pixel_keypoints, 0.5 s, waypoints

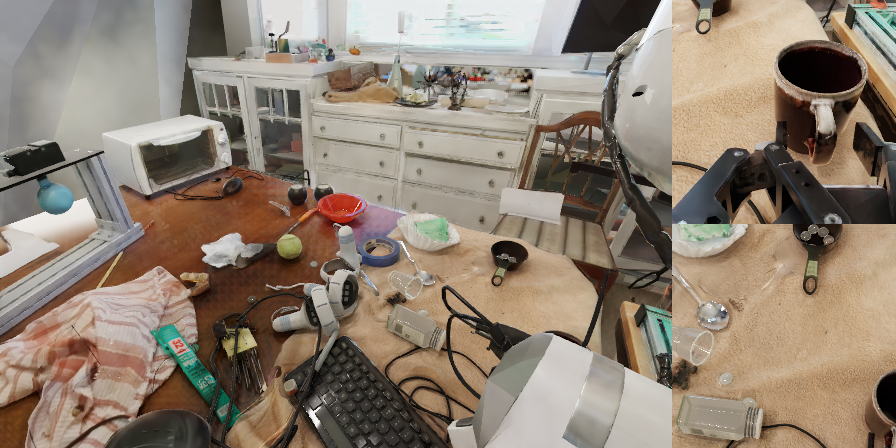R 314 233 477, 60 2 80, 75 33 -57, 53. Camera 514, -1 -85 -52

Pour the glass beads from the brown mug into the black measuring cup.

R736728287686660369786731306
